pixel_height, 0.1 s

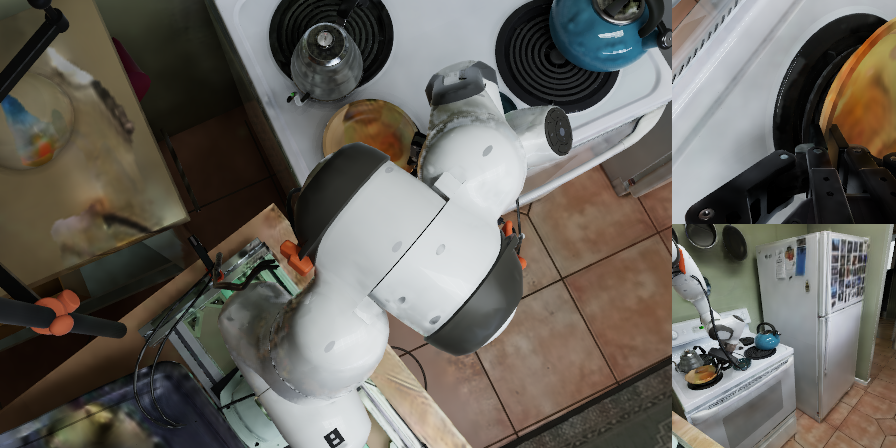R 147 1179 346, -47 87 13, -80 -49 35, 9. Camera 1229, 0 98 19, 100 0 0

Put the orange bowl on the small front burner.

R418160044499499496525
